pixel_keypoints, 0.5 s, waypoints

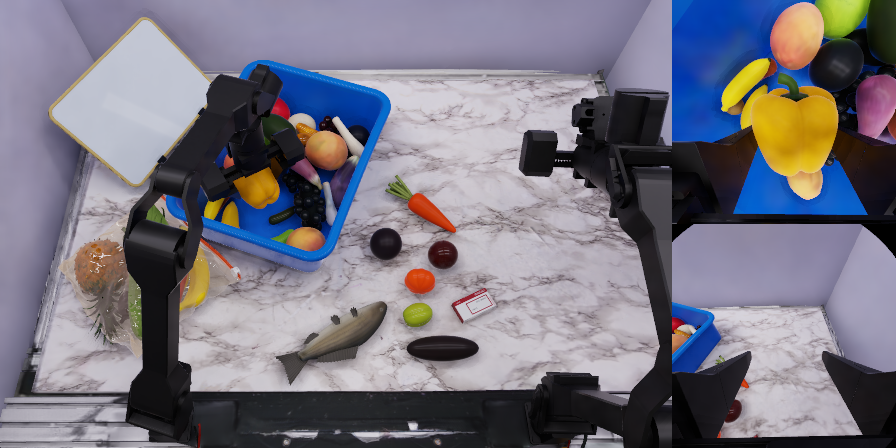R 355 -120 837, 3 -36 93, 100 4 -2, 86. L -147 -70 1019, -2 47 88, 86 -45 26, 67. Camera 948, 0 -49 -87

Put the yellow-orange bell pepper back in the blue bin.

R767413500699380500769384500 L417409557433454546412470556
